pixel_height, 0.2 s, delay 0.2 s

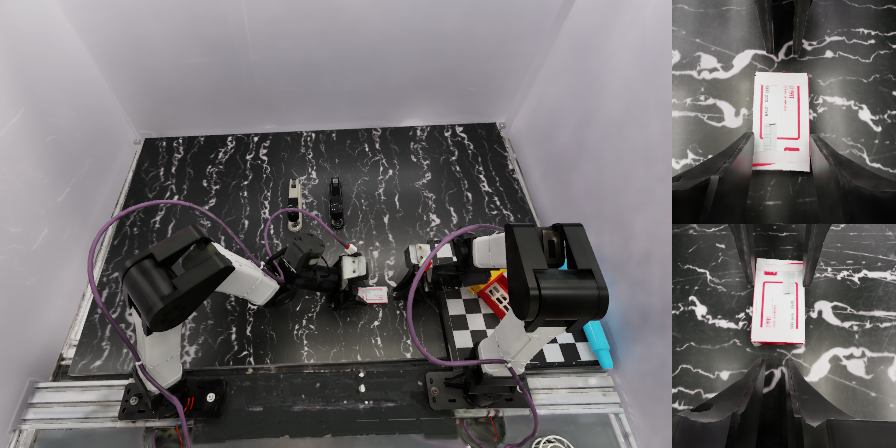R 122 810 341, -93 38 -2, -1 1 100, 13. L 45 813 341, 91 41 1, 2 -1 -100, 40. Camera 835, -2 84 55, 100 2 0

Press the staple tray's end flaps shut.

R397292024500500499499 L363293022500500500495
